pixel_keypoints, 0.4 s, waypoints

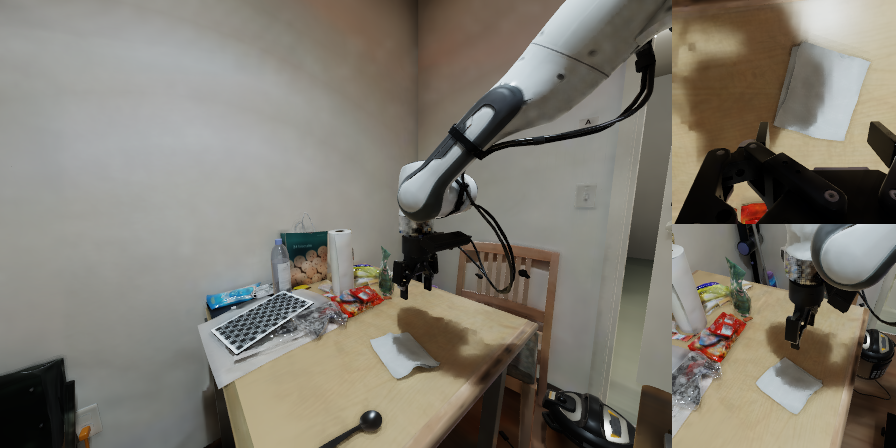R 219 192 615, 4 99 14, -87 11 -49, 88. Camera 465, -5 -99 -14

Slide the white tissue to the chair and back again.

done
